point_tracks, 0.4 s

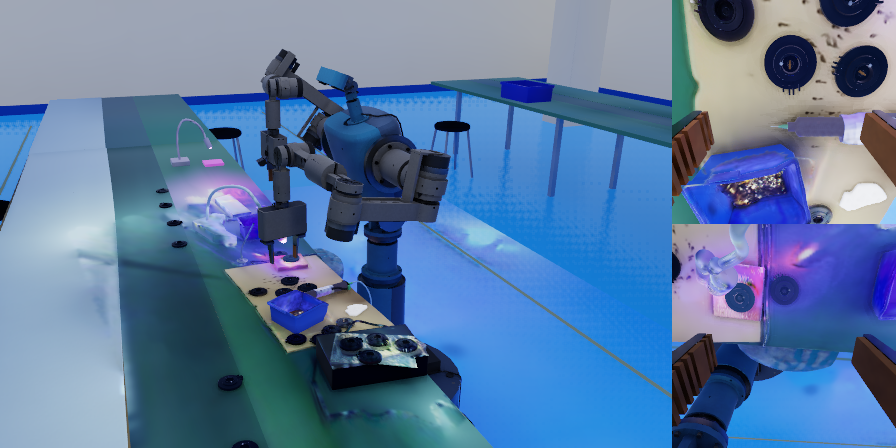R -197 -141 2023, -1 94 33, -42 -31 86, 64. L -149 92 1784, 0 94 35, 83 -19 52, 68. Base. Head 0 66. Camera 827, 0 -94 -34
0: (273.7, 143.4, 1.983)
1: (279.1, 183.4, 1.988)
2: (270.4, 177.0, 2.059)
10: (282.5, 216.5, 1.743)
11: (297.0, 253.0, 1.807)
12: (270.0, 259.7, 1.762)
base: (0.000, 0.000, 0.000)
head: (0.001, 1.151)

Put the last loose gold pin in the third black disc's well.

0: (273.7, 143.5, 1.983)
1: (279.0, 183.4, 1.988)
2: (270.5, 177.1, 2.059)
10: (282.7, 213.7, 1.738)
11: (297.3, 250.5, 1.802)
12: (270.1, 257.1, 1.757)
head: (-0.001, 1.150)
